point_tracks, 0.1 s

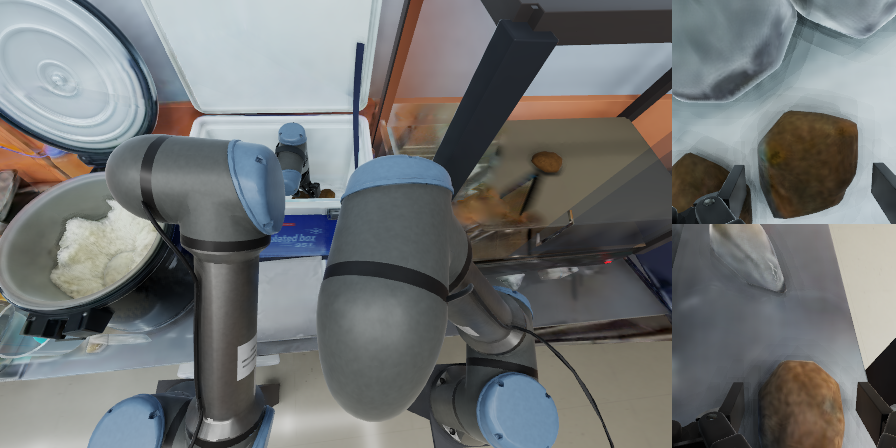R 191 303 885, 65 32 68, 5 88 -47, 76. L -126 -102 1042, -3 47 88, -92 -35 16, 81. Camera 942, 3 -47 -88
0: (375.9, 317.3, 0.803)
1: (395.1, 305.4, 0.907)
2: (399.7, 337.6, 0.863)
10: (298.7, 176.1, 0.936)
11: (289.2, 191.7, 1.050)
12: (314.2, 200.9, 1.034)

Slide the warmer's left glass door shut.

0: (374.7, 316.3, 0.790)
1: (394.2, 304.5, 0.894)
2: (398.8, 337.0, 0.850)
10: (298.7, 176.1, 0.936)
11: (289.2, 191.7, 1.050)
12: (314.3, 200.9, 1.034)
